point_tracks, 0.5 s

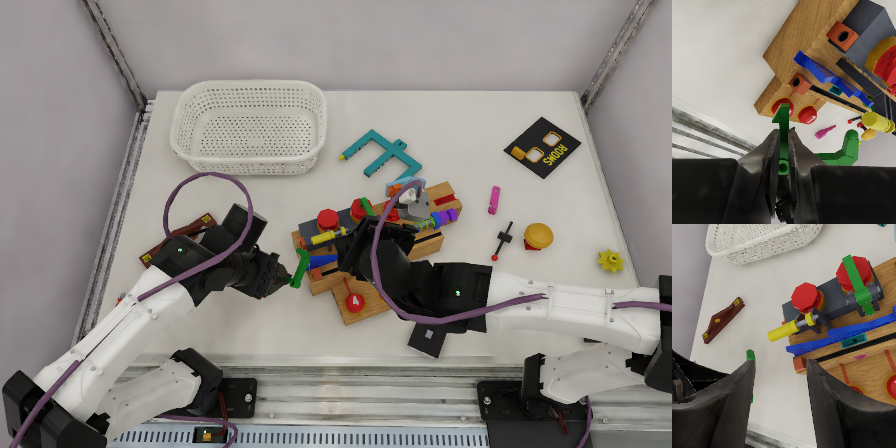R 27 30 820, -34 -56 75, 85 17 51, 44. L -98 92 881, 23 9 97, 40 -92 -1, 7. Camera 958, -1 -50 -86
0: (382.3, 290.0, 0.729)
1: (336.2, 239.1, 0.804)
2: (368.3, 244.8, 0.836)
10: (254.6, 276.9, 0.765)
11: (284.0, 269.0, 0.881)
12: (278.0, 282.9, 0.881)

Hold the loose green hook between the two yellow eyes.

0: (357.9, 294.3, 0.739)
1: (314.3, 236.3, 0.799)
2: (342.8, 245.2, 0.840)
10: (263.3, 234.4, 0.754)
11: (296.8, 235.4, 0.866)
12: (293.3, 246.3, 0.866)
